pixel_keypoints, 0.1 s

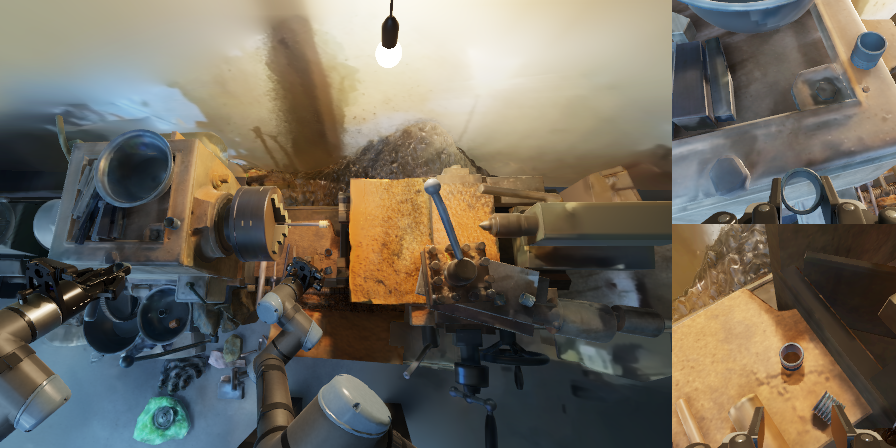R -76 155 1182, 34 -26 90, 84 51 -18, 50. L -507 108 778, 22 -32 92, 97 21 -16, 29. Camera 1051, -11 -24 -97

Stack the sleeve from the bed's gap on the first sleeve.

R468569549476543544493563540 L242583500292547503284545497
